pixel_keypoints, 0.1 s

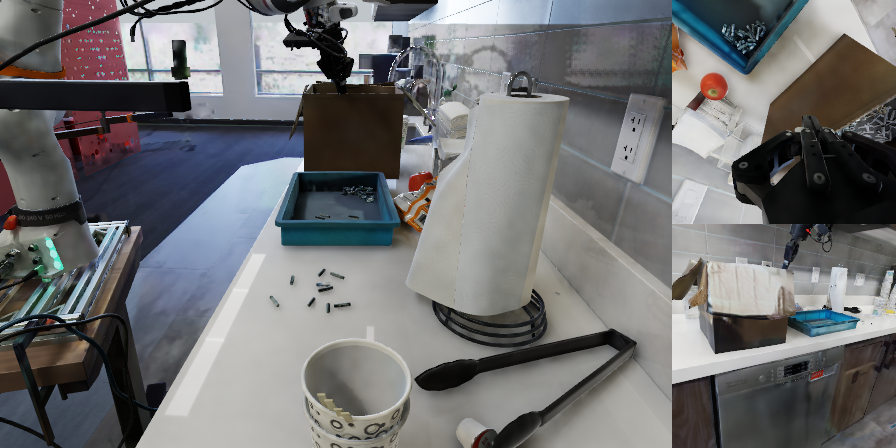R 16 -370 1142, 26 79 56, -65 -28 70, 5. Camera 380, 0 -92 -39

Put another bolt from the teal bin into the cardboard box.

R491212531506277534502276529
